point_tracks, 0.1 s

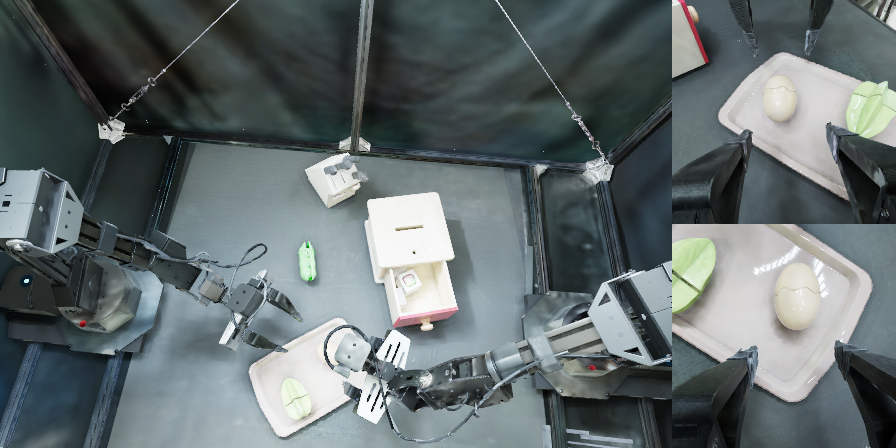R 34 268 847, -51 11 86, 44 -82 36, 55. L -87 207 854, 81 53 23, -43 82 -38, 56. Camera 940, 2 -42 -91
0: (393.8, 379.3, 0.745)
1: (345.6, 386.2, 0.834)
2: (362.7, 348.9, 0.861)
10: (234.9, 302.1, 0.826)
11: (280.4, 352.1, 0.840)
12: (299.1, 315.5, 0.869)

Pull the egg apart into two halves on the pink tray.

0: (393.6, 378.0, 0.742)
1: (344.8, 384.9, 0.831)
2: (362.3, 347.2, 0.858)
10: (234.9, 302.1, 0.826)
11: (280.5, 351.8, 0.840)
12: (298.9, 315.7, 0.869)
